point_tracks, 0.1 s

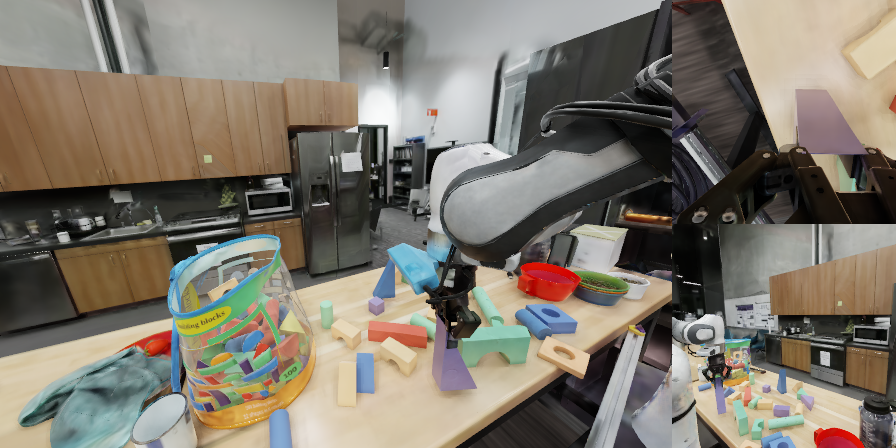R 212 214 425, 5 97 24, -3 -24 97, 29. Camera 475, -7 -96 -27
0: (451.7, 279.0, 0.396)
1: (453.8, 345.9, 0.402)
2: (440.7, 327.2, 0.449)

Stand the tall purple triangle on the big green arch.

0: (455.1, 246.4, 0.373)
1: (453.1, 311.5, 0.395)
2: (447.3, 304.5, 0.415)
